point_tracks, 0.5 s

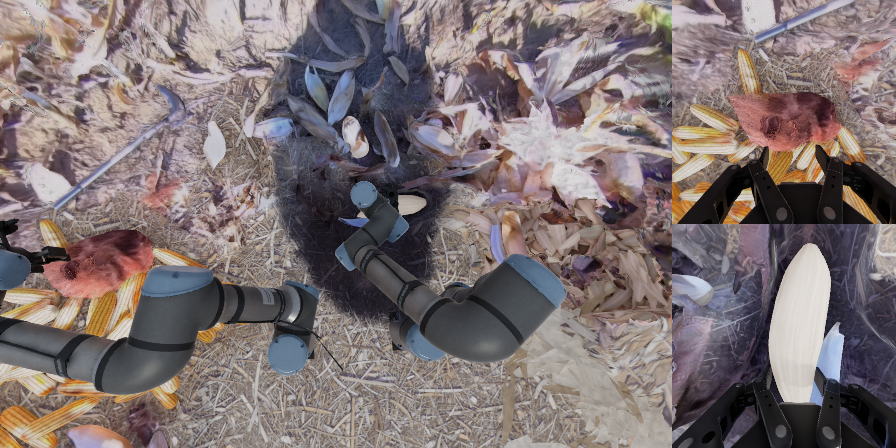R 144 -55 1165, 21 10 97, 28 95 -16, 68. L -814 114 878, -4 17 98, 91 -41 11, 74. Camera 1144, 4 -17 -98
0: (370.2, 204.6, 1.048)
1: (370.0, 199.0, 1.172)
2: (376.8, 220.5, 1.158)
10: (13.3, 261.3, 0.760)
11: (71.2, 256.7, 0.883)
12: (38.4, 270.3, 0.873)

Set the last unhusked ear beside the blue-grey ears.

0: (370.0, 204.4, 1.044)
1: (371.5, 204.1, 1.164)
2: (374.8, 214.6, 1.157)
10: (13.3, 261.3, 0.760)
11: (71.2, 256.6, 0.883)
12: (38.2, 270.4, 0.872)
